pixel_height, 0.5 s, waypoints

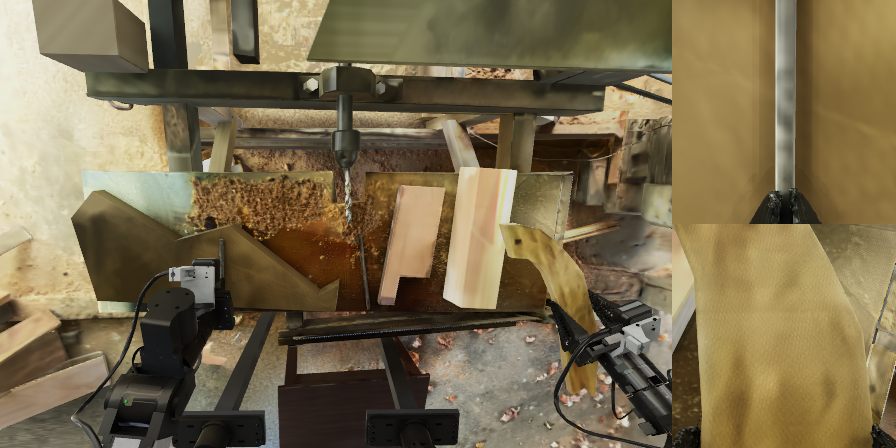R 421 514 -230, -25 77 59, 94 4 34, 61. L -222 585 -221, 3 97 26, 100 -2 -2, 6. Camera 637, 1 99 -17, 100 -1 0

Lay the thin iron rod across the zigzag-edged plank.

R573303123501500500483 L220279054506502503494
